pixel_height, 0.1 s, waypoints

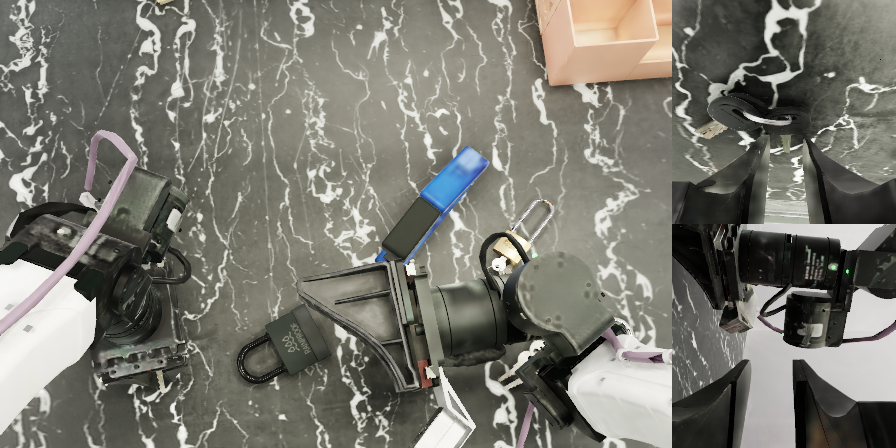R -14 611 85, -98 1 -18, -1 -100 1, 28. L -168 737 39, -3 100 -7, 97 4 22, 20. Camera 750, 1 97 24, 100 -1 0

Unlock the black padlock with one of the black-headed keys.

R314301140501500500499 L157366011499499500480
